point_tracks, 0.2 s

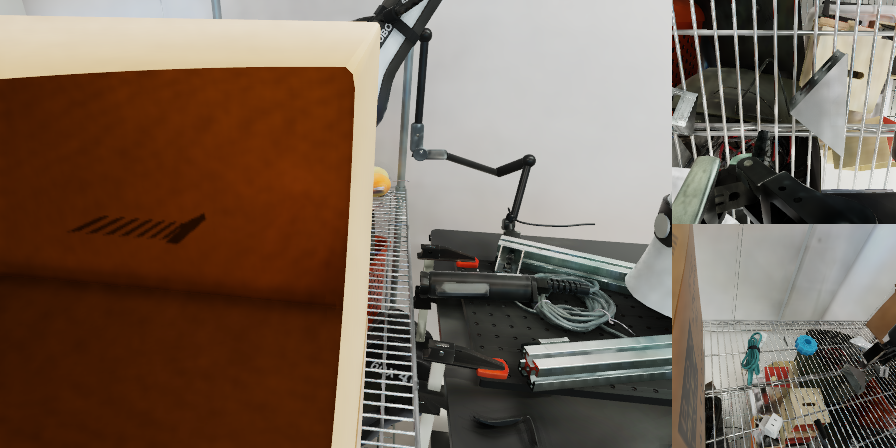R -74 27 798, 0 89 45, -10 45 -89, 88. Camera 482, 0 -89 -45
0: (292.5, 176.6, 0.744)
1: (300.5, 225.5, 0.846)
2: (289.6, 254.3, 0.750)

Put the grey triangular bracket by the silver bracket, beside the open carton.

0: (289.1, 199.6, 0.767)
1: (296.5, 244.4, 0.870)
2: (287.5, 275.0, 0.772)
